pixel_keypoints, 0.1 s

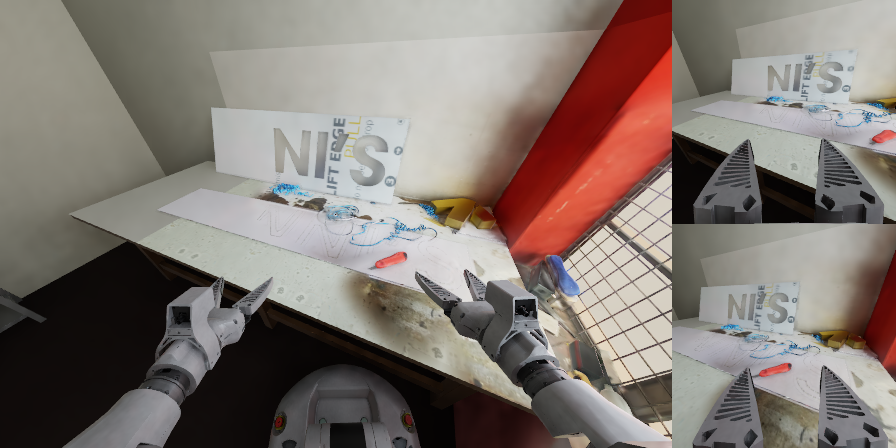R 279 135 494, -3 -33 94, 100 -4 2, 119. L -235 152 493, -1 -30 95, 100 1 1, 119. Base. Camera 628, 0 -79 -62

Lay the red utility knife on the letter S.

R639628500580578500630574500 L384638500 B507503511
